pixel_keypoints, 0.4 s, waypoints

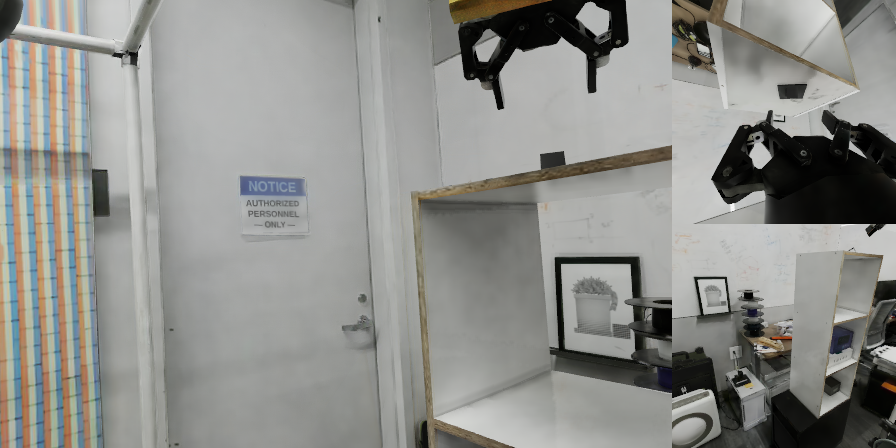R 225 -136 480, 38 70 61, -88 8 46, 84. Camera 238, -7 -100 4

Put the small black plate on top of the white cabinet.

done
